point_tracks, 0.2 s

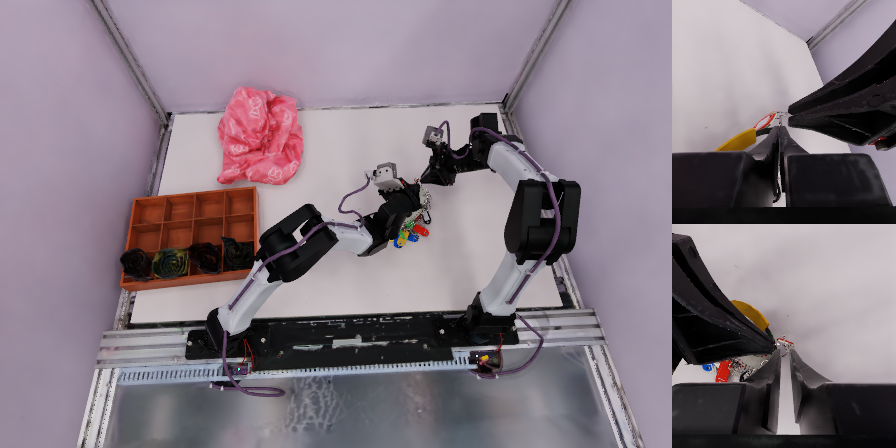R 240 -127 1012, -78 7 63, 29 -84 46, 12. L 217 -104 1017, 38 -76 53, 72 -12 -69, 2. Camera 947, 0 -47 -89
0: (467.9, 170.2, 0.937)
1: (422.8, 181.8, 1.005)
2: (425.0, 172.7, 1.020)
10: (402.7, 219.3, 0.954)
11: (418.6, 185.4, 1.010)
12: (411.7, 186.9, 1.025)

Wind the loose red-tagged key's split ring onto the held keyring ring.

0: (468.6, 170.5, 0.936)
1: (423.5, 182.1, 1.005)
2: (425.7, 173.2, 1.019)
10: (402.6, 219.8, 0.957)
11: (417.7, 186.2, 1.014)
12: (411.3, 187.6, 1.028)
